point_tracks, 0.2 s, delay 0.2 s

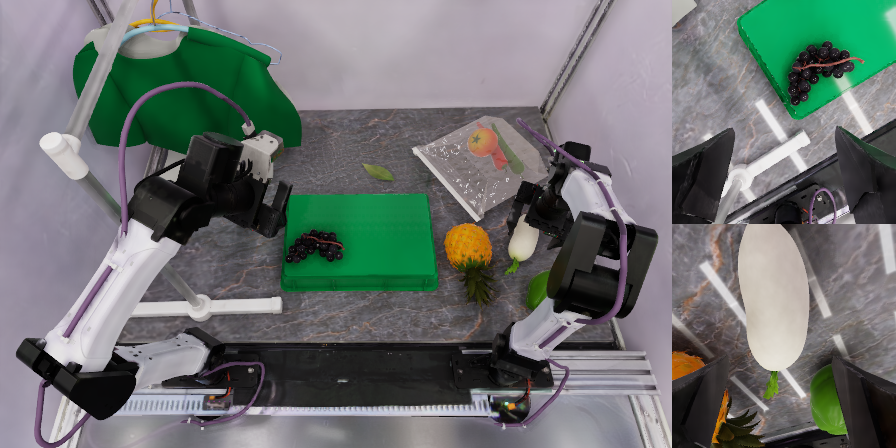R 446 26 969, 14 32 94, 89 37 -26, 84. L -134 -27 782, 39 -14 91, 85 43 -30, 84. Camera 942, -3 -50 -87
0: (548.6, 217.4, 0.857)
1: (508.6, 226.8, 0.983)
2: (554.8, 243.9, 0.956)
10: (221.9, 217.3, 0.672)
11: (286.2, 221.4, 0.766)
12: (241.2, 197.7, 0.797)

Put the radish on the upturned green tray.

0: (540.4, 225.2, 0.911)
1: (503.5, 231.5, 1.038)
2: (547.0, 246.9, 1.012)
10: (221.9, 217.3, 0.672)
11: (286.3, 221.5, 0.766)
12: (241.0, 197.7, 0.797)
